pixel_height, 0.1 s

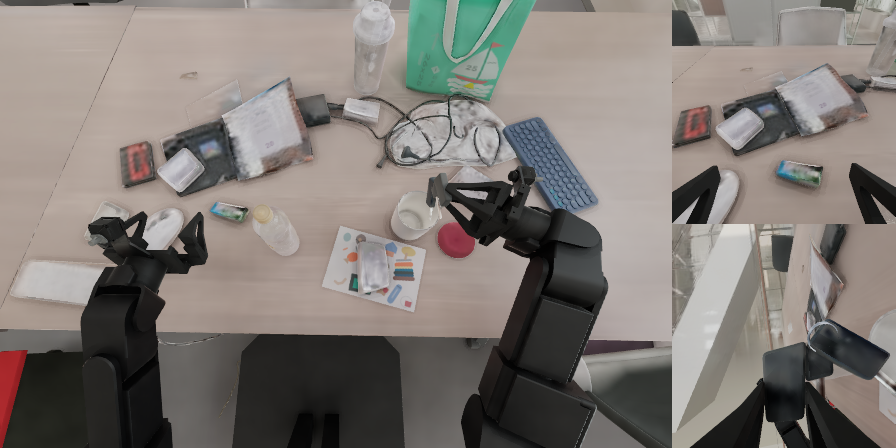R 184 406 172, -85 13 51, 6 99 -15, 30. L -295 444 144, 2 35 94, 100 -1 -2, 99. Camera 625, -1 96 29, 100 1 0

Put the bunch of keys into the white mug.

R444197216500497499489 L170219180500500500499
